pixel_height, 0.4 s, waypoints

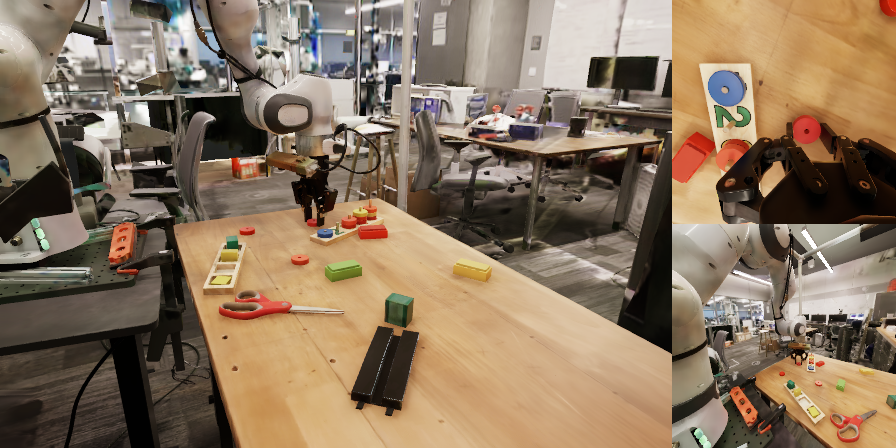R -54 372 1077, -1 100 0, -74 -1 67, 35. Camera 389, 0 34 94, 100 0 0

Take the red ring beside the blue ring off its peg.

R316221013500500498491
